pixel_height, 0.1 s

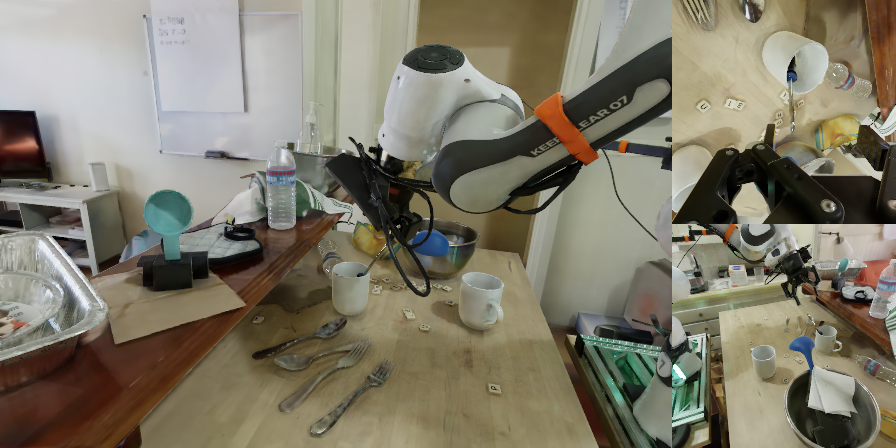R 90 236 686, -7 82 58, -55 -51 66, 76. Camera 458, 1 32 95, 100 -3 0

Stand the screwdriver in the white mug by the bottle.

R387222235498500497504
